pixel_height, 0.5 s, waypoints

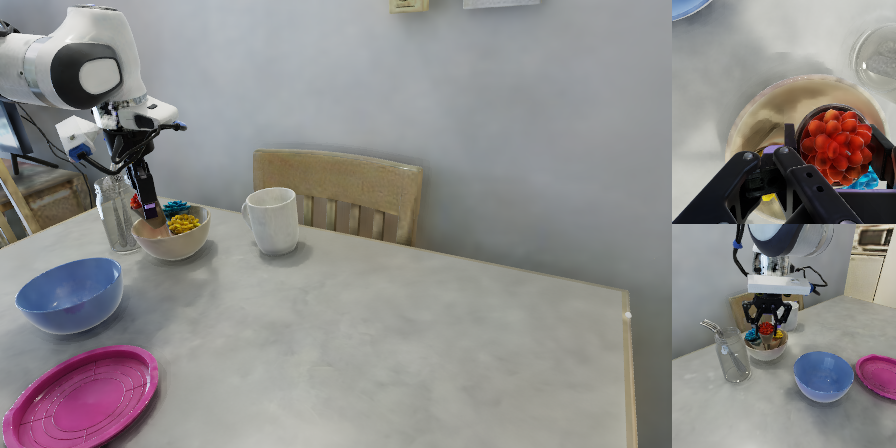R -390 315 751, -10 99 11, -53 -15 83, 51. Camera 431, -3 45 89, 100 8 0

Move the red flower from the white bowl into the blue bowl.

R059235140494569476460
